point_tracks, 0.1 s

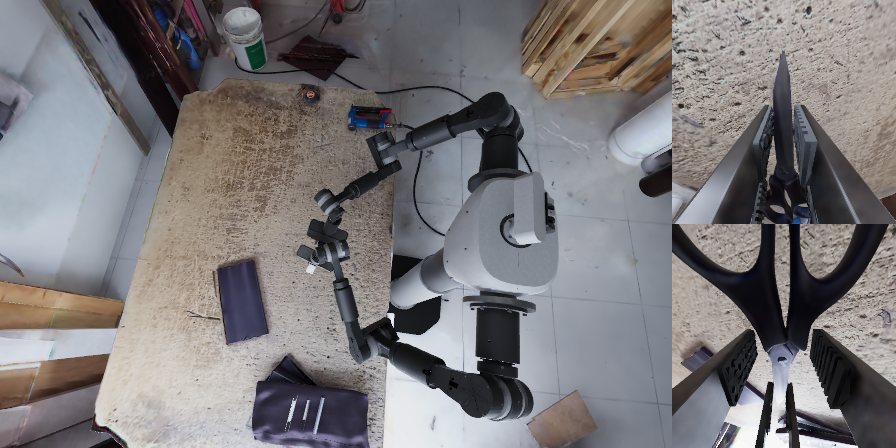R -56 79 1341, -21 39 89, 93 36 6, 42. L -87 145 1323, -13 16 98, -90 -44 -5, 16. Camera 1436, 0 -31 -95
0: (327.8, 232.5, 1.233)
1: (315.1, 240.8, 1.339)
2: (329.2, 246.2, 1.342)
10: (316.4, 258.4, 1.206)
11: (310.3, 258.3, 1.322)
12: (318.2, 262.1, 1.324)

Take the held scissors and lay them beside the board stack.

0: (327.8, 232.5, 1.233)
1: (312.6, 239.8, 1.338)
2: (331.6, 247.2, 1.343)
10: (316.1, 258.4, 1.206)
11: (311.8, 259.2, 1.323)
12: (316.3, 261.4, 1.324)
